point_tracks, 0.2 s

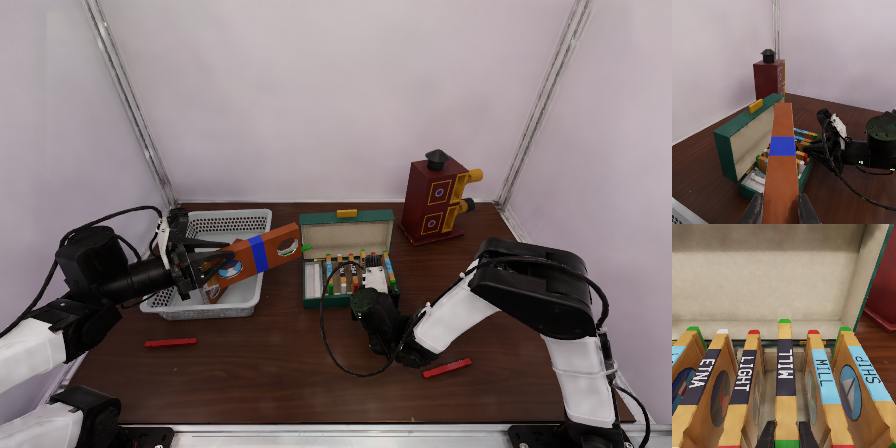R 78 143 767, -7 -43 90, 100 -6 5, 12. L -201 51 575, 86 -28 43, 51 55 -66, 21. Camera 659, 0 -77 -63
0: (378.1, 318.0, 0.658)
1: (361.9, 284.0, 0.766)
2: (375.0, 283.0, 0.768)
10: (151.3, 275.7, 0.524)
11: (228.0, 259.3, 0.562)
12: (221.7, 245.5, 0.589)

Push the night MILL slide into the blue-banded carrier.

0: (378.7, 315.9, 0.653)
1: (365.3, 281.4, 0.761)
2: (373.6, 280.9, 0.762)
10: (151.3, 275.7, 0.524)
11: (226.4, 255.6, 0.569)
12: (223.3, 248.9, 0.582)
